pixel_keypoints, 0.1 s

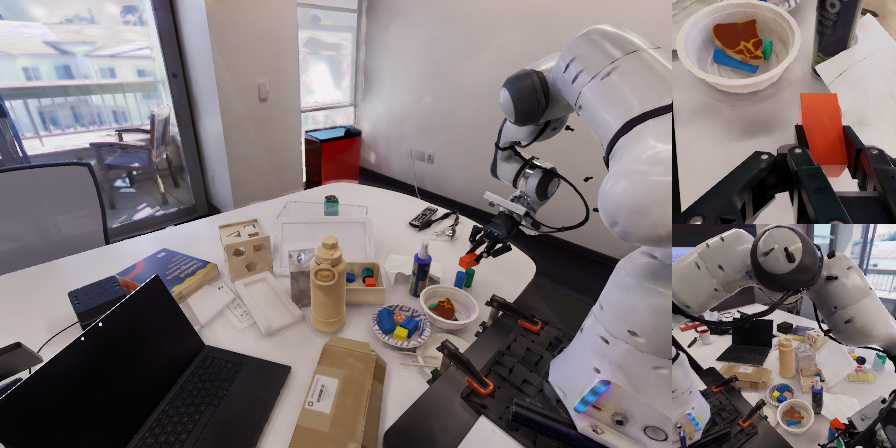R 419 99 996, -70 72 -1, -46 -43 78, 29. Camera 667, 1 -88 -48

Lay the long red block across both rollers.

R659515512637559518631554495
